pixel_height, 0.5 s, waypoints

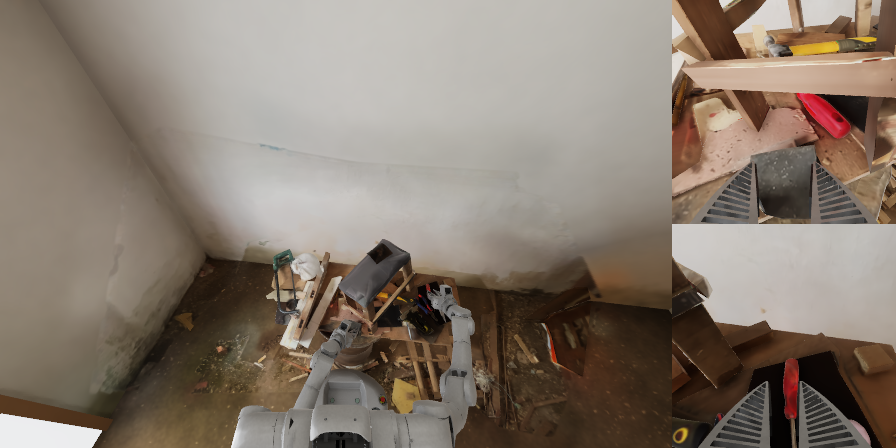R 487 1378 739, -7 67 74, 100 5 5, 27. L 34 1425 569, 34 70 63, 88 0 -48, 54. Camera 1460, -3 73 68, 100 4 0

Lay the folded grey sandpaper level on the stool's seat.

R432293080500500500501 L352327035500500500482
